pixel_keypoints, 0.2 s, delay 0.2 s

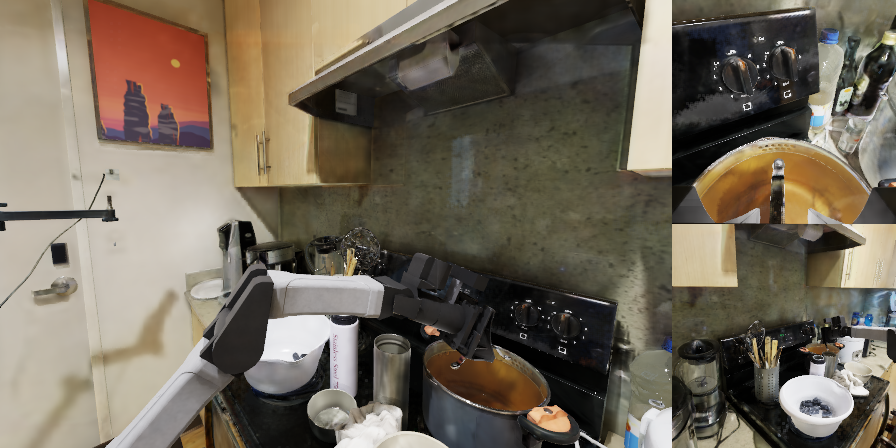R 292 257 544, 90 37 23, 20 12 -97, 41. Camera 517, 0 -99 -12

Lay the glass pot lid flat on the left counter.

R594665506635681490650698524
